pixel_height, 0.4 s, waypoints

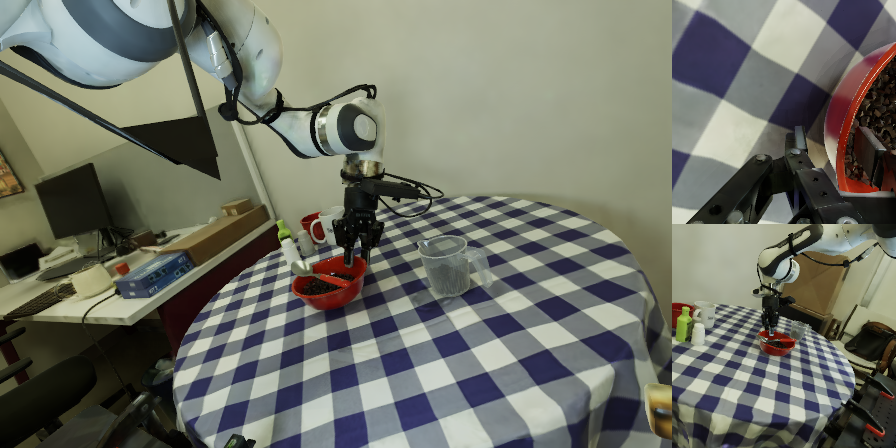R -47 299 659, -35 89 -28, -70 -45 -56, 41. Camera 343, -9 29 95, 95 30 0

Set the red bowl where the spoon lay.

R356261047500500499499
